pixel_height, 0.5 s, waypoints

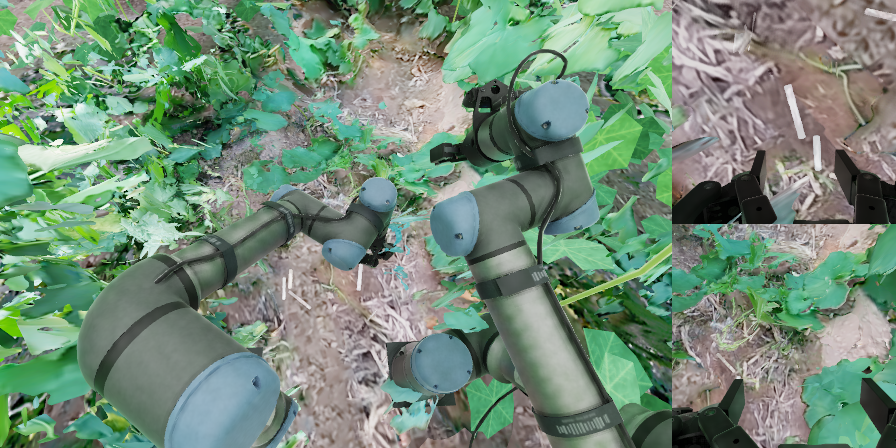R 266 575 478, -4 88 47, 100 1 6, 88. L 94 877 390, 0 100 1, -93 0 37, 56. Camera 1038, 1 87 49, 100 -1 0

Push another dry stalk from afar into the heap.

L373266090504570500499
